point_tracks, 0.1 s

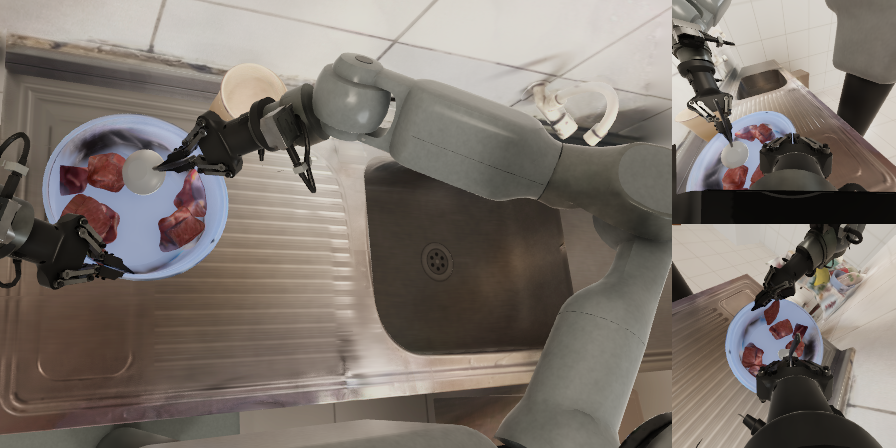R -247 -82 836, -88 25 41, -41 -84 -35, 5. L -279 67 782, 46 34 82, -25 94 -24, 5. Camera 1020, 46 -25 -85
0: (230.3, 140.5, 0.786)
1: (167.7, 174.5, 0.840)
2: (158.6, 158.9, 0.831)
10: (50.4, 246.2, 0.684)
11: (124.7, 282.7, 0.779)
12: (131.0, 264.8, 0.785)

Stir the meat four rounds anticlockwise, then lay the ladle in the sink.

0: (227.6, 138.6, 0.794)
1: (162.6, 170.8, 0.842)
2: (155.7, 158.4, 0.836)
10: (50.1, 247.5, 0.684)
11: (125.0, 282.5, 0.779)
12: (130.2, 268.2, 0.784)
